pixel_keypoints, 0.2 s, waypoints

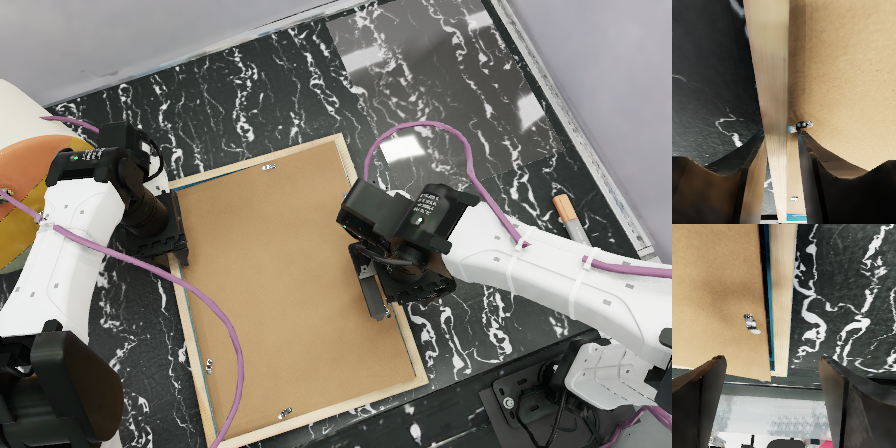R 95 113 682, -6 36 93, 95 -27 17, 69. L -259 54 753, 2 33 94, 96 -28 8, 23. Camera 757, 0 -29 -96

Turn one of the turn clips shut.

R583585500535630499593601501 L308517489356546490320561488
